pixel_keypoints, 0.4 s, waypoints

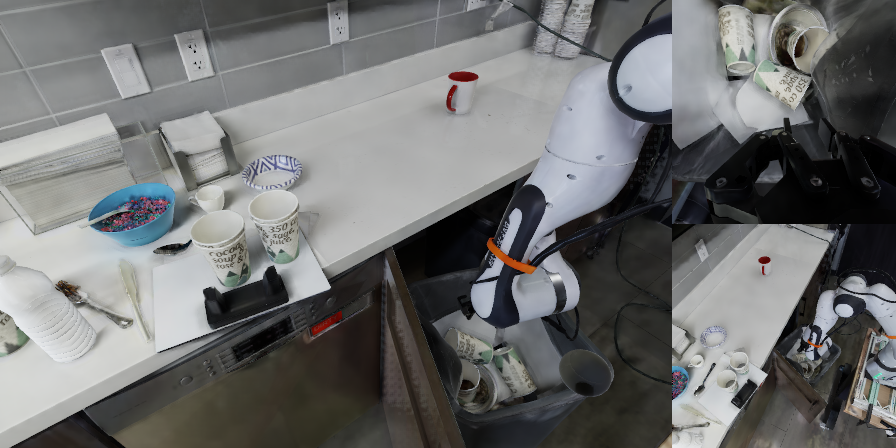R 348 220 912, 0 65 76, -96 20 -17, 39. Camera 517, -7 -76 -65

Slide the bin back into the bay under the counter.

R606636468614669464582679466
